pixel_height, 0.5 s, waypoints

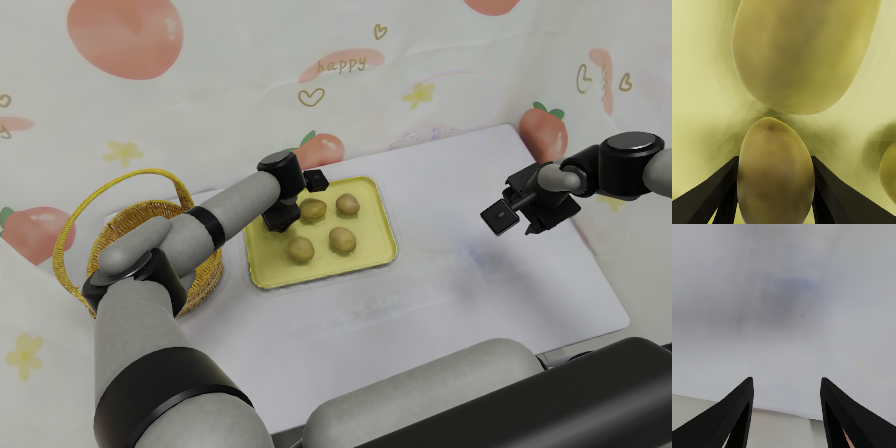R 324 664 361, 0 100 1, -49 -1 87, 43. L -121 799 433, -4 100 1, 48 3 -88, 42. Camera 822, 0 88 47, 100 0 0

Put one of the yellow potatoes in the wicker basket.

R521220158500500500502 L275217049502503502487
